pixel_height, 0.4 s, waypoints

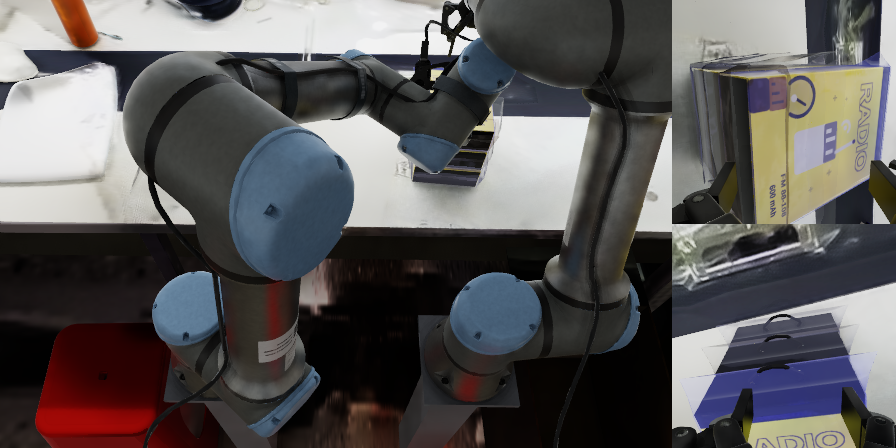R 271 820 915, -11 95 -28, 96 3 -27, 62. L 229 790 741, 8 84 53, 8 -54 84, 88. Camera 997, 0 85 53, 100 0 0

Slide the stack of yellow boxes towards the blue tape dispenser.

R479053190496523505485 L448108204489503491500
